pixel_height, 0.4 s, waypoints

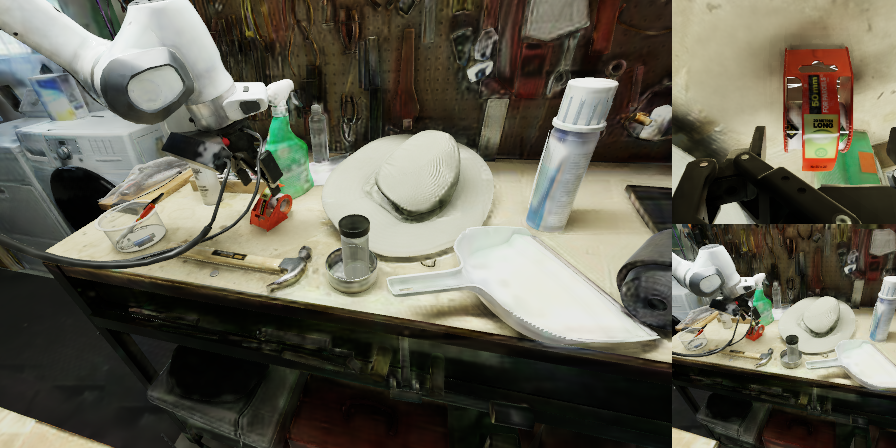R -178 297 583, 16 96 23, -80 -1 60, 88. Camera 379, -4 56 82, 100 7 0

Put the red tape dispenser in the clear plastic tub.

R273204037500499500500
